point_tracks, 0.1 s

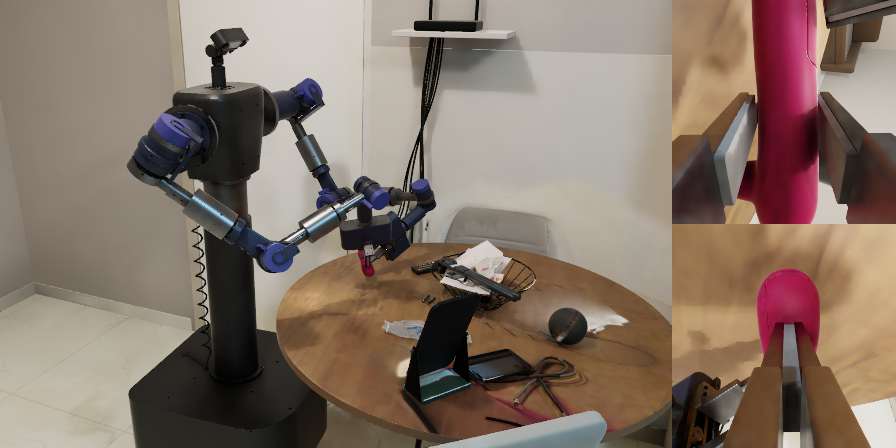R 102 123 1996, 8 76 65, -98 16 -8, 0. L 97 119 2058, -73 60 -33, -36 -74 -56, 29. Camera 887, 0 -94 -34
0: (365.9, 234.3, 1.918)
1: (370.6, 261.5, 1.997)
2: (364.5, 262.6, 1.995)
10: (390.3, 237.6, 2.098)
11: (362.6, 254.3, 2.045)
12: (367.6, 264.8, 2.072)

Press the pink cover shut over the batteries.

0: (366.1, 231.8, 1.914)
1: (370.7, 259.3, 1.992)
2: (364.6, 260.3, 1.990)
10: (389.8, 237.0, 2.095)
11: (363.4, 256.5, 2.049)
12: (365.4, 260.9, 2.060)
